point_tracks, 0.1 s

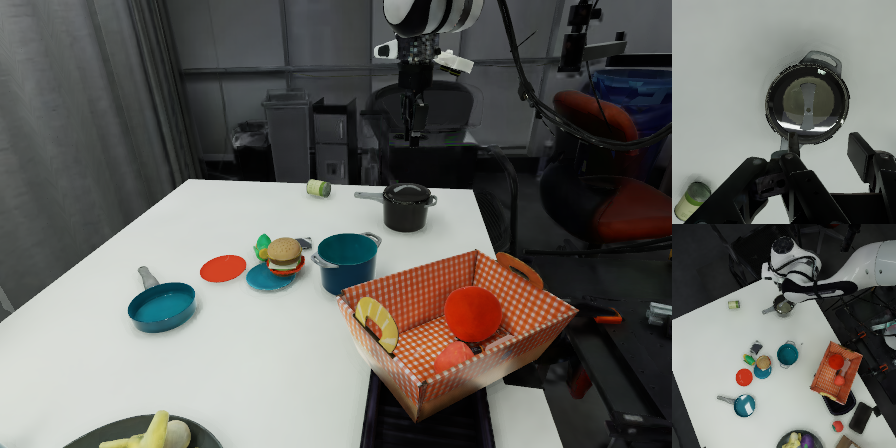R 171 -192 885, 3 88 48, 9 47 -88, 44. Camera 473, -3 -88 -47
0: (414.7, 84.1, 0.828)
1: (407.7, 135.8, 0.913)
2: (415.0, 143.7, 0.857)

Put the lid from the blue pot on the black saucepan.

done
